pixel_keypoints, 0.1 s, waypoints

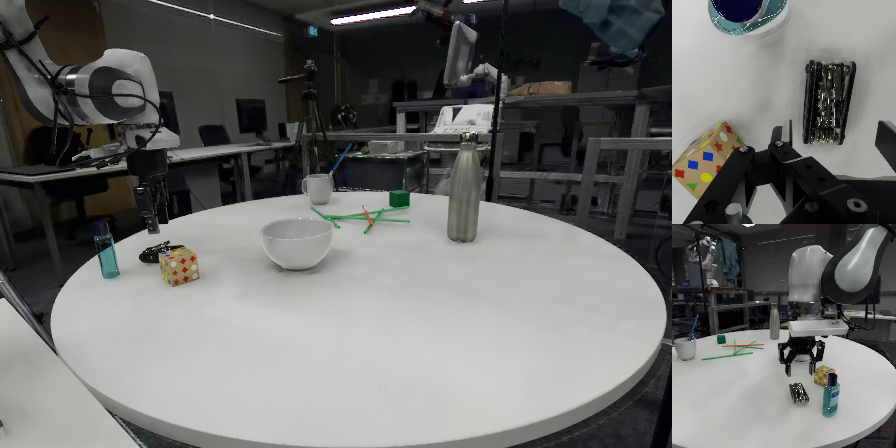R -383 4 804, 3 96 29, -16 -28 95, 66. Camera 300, -3 -96 -28

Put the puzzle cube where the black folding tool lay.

R316389402327491391327473418
